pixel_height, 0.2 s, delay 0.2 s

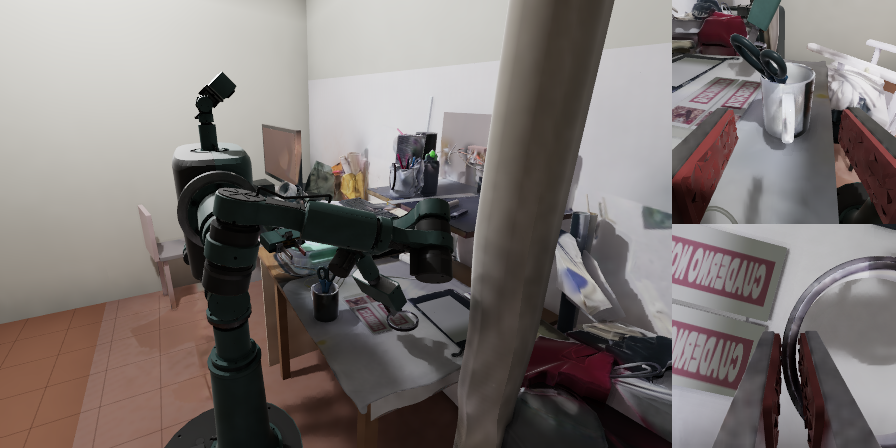R 163 589 872, 42 87 26, 60 -6 -80, 7. L -140 528 1133, 57 21 -79, -81 -1 -59, 46. Camera 680, 0 34 94, 100 0 0

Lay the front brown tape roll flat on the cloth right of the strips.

R395334026502510509493 L297254152500500500499
